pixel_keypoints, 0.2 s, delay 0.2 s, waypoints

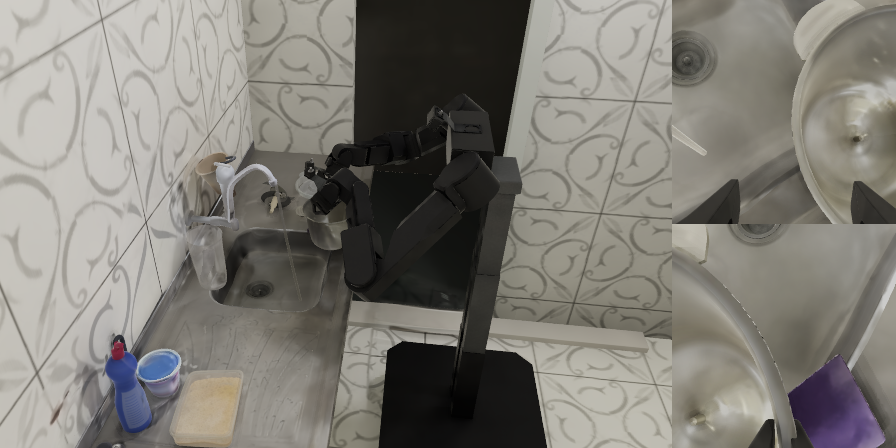R -53 -88 2024, -45 87 20, -35 -38 86, 6. L -47 -52 1820, -37 40 84, 61 -58 54, 45. Camera 1226, 0 -83 -56

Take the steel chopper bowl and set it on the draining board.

R500410493484458494482456490 L499450499491466500476486497
